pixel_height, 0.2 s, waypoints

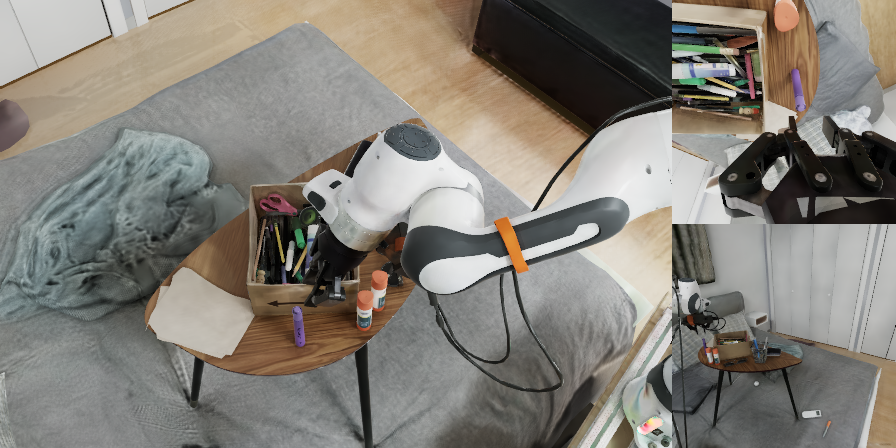R -39 876 536, -39 92 -5, 10 -1 -99, 38. Camera 1054, 0 79 61, 100 0 0

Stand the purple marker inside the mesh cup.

R313289177500501499500
